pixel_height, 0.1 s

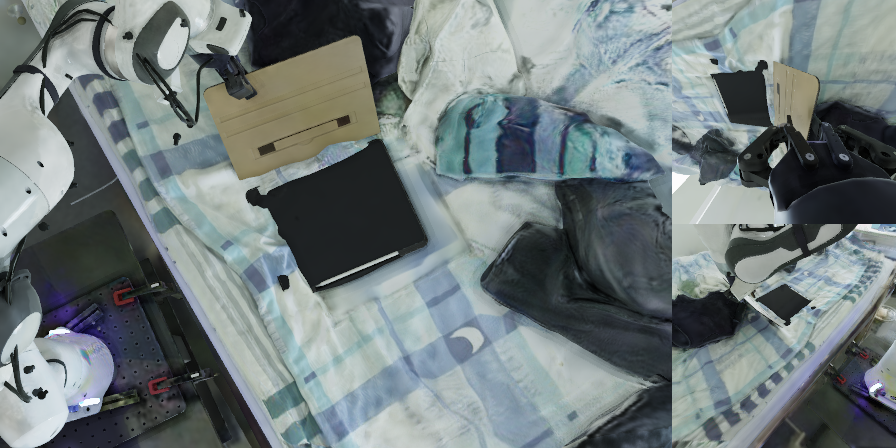R -151 1178 461, 29 95 -13, -36 24 90, 37. Camera 1353, 0 98 18, 100 0 0

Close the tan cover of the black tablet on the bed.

R251120198516498504501
